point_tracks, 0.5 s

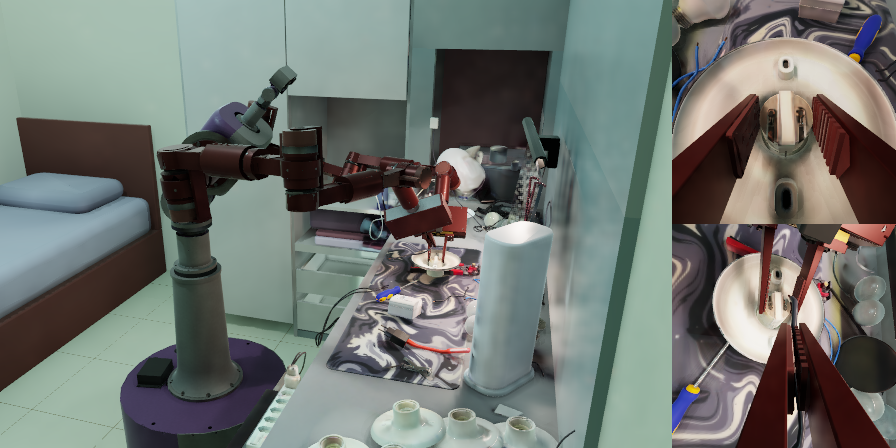R 268 51 1638, 42 59 68, 91 -28 -32, 1. L 293 96 1711, -15 90 -40, -98 -7 20, 33. Base. Camera 754, 0 -94 -34
0: (417.6, 216.4, 1.555)
1: (428.1, 243.2, 1.641)
2: (435.4, 241.2, 1.634)
10: (439.3, 219.9, 1.760)
11: (427.0, 256.1, 1.717)
12: (445.5, 257.6, 1.706)
base: (0.000, 0.000, 0.000)

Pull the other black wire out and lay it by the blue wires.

0: (417.6, 216.4, 1.556)
1: (428.3, 243.1, 1.641)
2: (435.2, 241.2, 1.634)
10: (439.5, 212.9, 1.764)
11: (433.0, 249.4, 1.717)
12: (439.9, 249.9, 1.713)
